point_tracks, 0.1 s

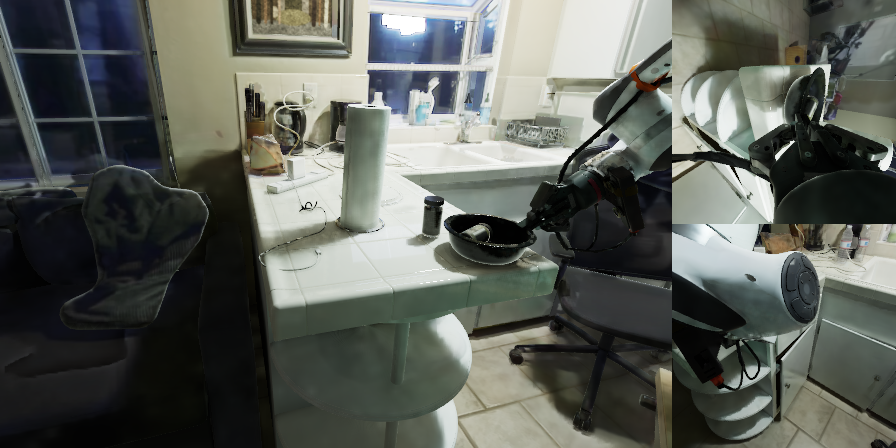R 403 5 757, -83 55 7, -53 -75 -40, 7. Camera 341, 1 -93 -38
0: (574.8, 195.2, 0.748)
1: (527.1, 231.1, 0.762)
2: (523.1, 221.6, 0.751)

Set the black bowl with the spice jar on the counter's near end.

0: (575.1, 195.4, 0.749)
1: (526.9, 230.2, 0.762)
2: (523.9, 223.1, 0.754)
